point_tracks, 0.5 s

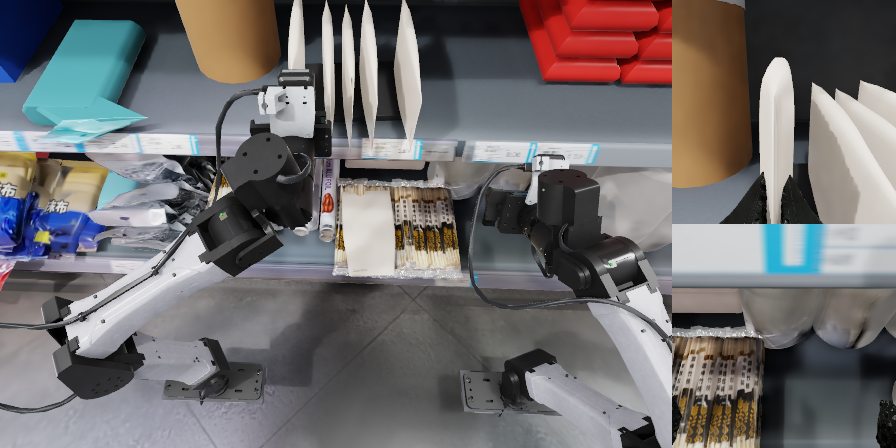R 319 -50 730, 4 -44 90, 100 5 -2, 94. L -57 -185 571, -1 -91 41, 100 0 1, 7. Camera 915, -1 -51 -86
0: (543.7, 225.8, 0.623)
1: (483.4, 194.3, 0.731)
2: (548.0, 197.6, 0.729)
10: (291.7, 164.4, 0.522)
11: (304.9, 91.0, 0.571)
12: (285.2, 90.9, 0.571)

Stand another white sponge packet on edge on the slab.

0: (543.7, 225.8, 0.622)
1: (483.5, 194.3, 0.731)
2: (548.1, 197.5, 0.729)
10: (299.0, 167.2, 0.540)
11: (310.6, 95.7, 0.589)
12: (296.7, 95.4, 0.589)
